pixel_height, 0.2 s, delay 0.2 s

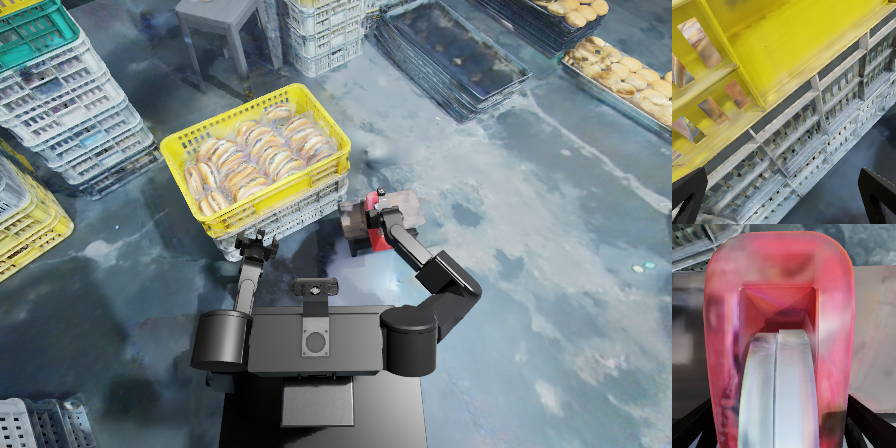R 156 1152 634, -10 85 52, 98 1 18, 75. L -282 1153 559, -1 37 93, 94 32 -12, 99. Camera 1445, 0 89 46, 100 0 0

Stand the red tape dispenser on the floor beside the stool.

R381214312501501500490
